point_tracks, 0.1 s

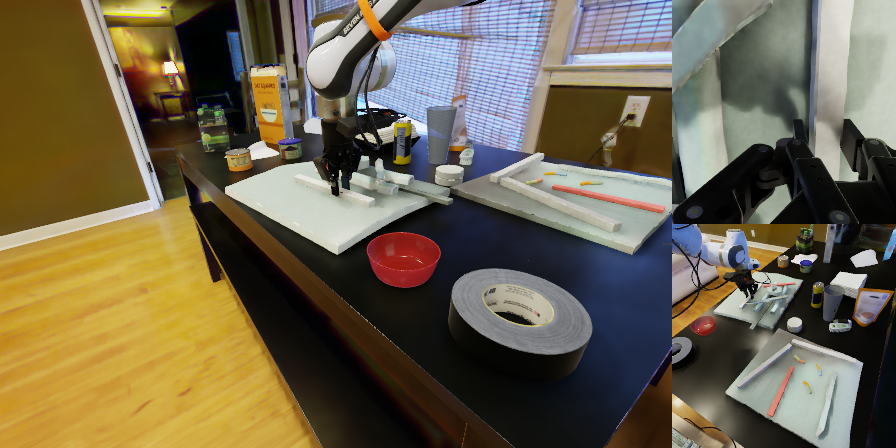R 12 -88 795, 6 89 45, -75 34 -57, 30. Camera 337, -6 -89 -46
0: (337.9, 138.7, 0.740)
1: (348.1, 185.2, 0.809)
2: (333.1, 190.9, 0.780)

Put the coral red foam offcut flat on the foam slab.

0: (347.5, 116.3, 0.714)
1: (357.4, 166.4, 0.783)
2: (341.6, 171.7, 0.753)
